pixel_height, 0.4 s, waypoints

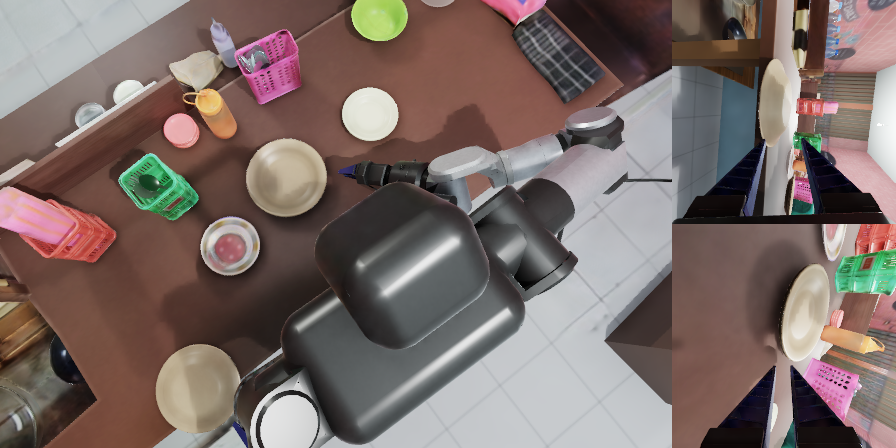R 20 992 284, -75 63 20, -63 -77 9, 21. L -217 1012 -301, -84 24 49, -21 -97 12, 50. Camera 1062, 0 99 16, 100 0 0

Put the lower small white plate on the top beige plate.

R378150052500549513499 L241425050500500500499
